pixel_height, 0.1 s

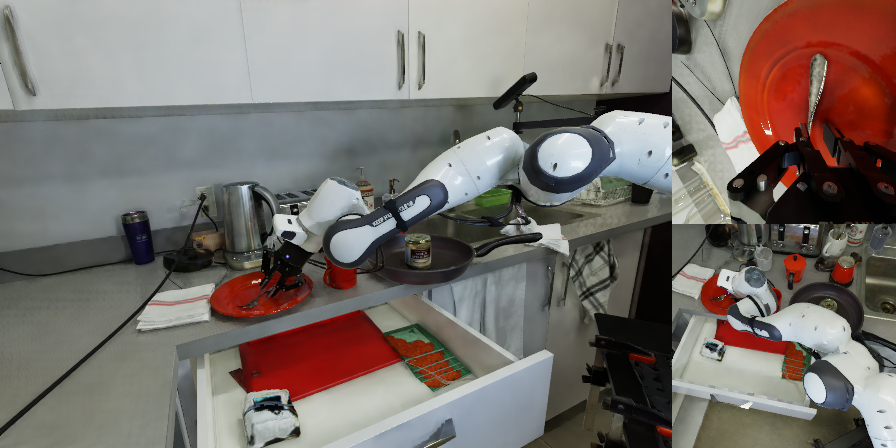R -198 362 753, -63 77 11, 71 63 -32, 25. Camera 568, -2 26 97, 100 7 0

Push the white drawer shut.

R275280236497503499499
